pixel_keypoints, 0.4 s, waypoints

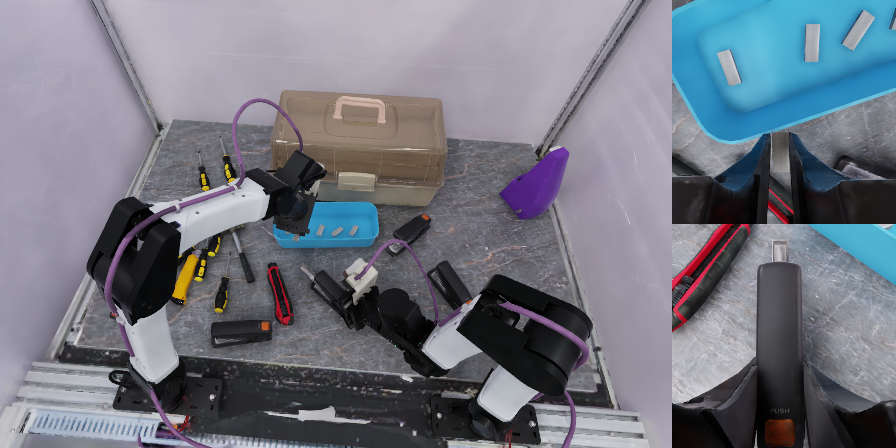R 9 159 862, -69 -37 62, 69 -59 41, 29. L -85 10 909, 13 11 98, 95 27 -16, 11. Camera 854, 1 -55 -83

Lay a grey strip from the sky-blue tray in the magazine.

R546652499500614506507604492 L461506470467513479458515472
